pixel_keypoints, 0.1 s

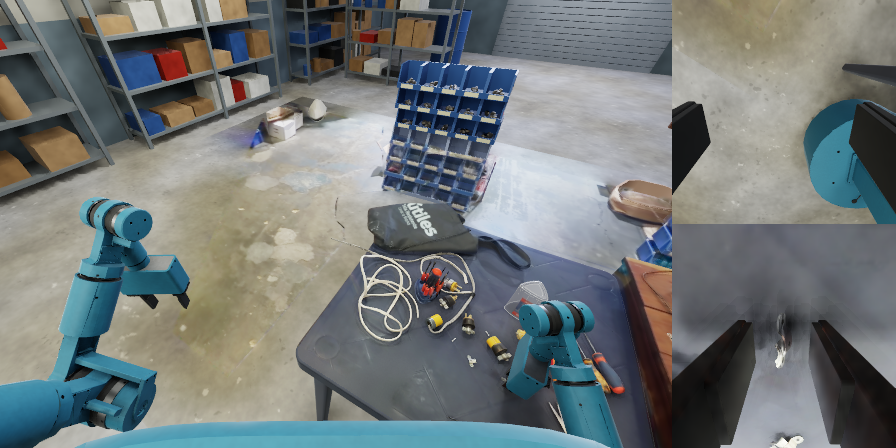R 441 393 733, 0 75 66, -60 53 -60, 27. L -414 194 723, 2 72 69, 100 -2 -1, 72. Base. Camera 800, 0 -75 -66

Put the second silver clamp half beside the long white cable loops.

R695702501675722498671742504 L312573500353616500316617500 B500500500
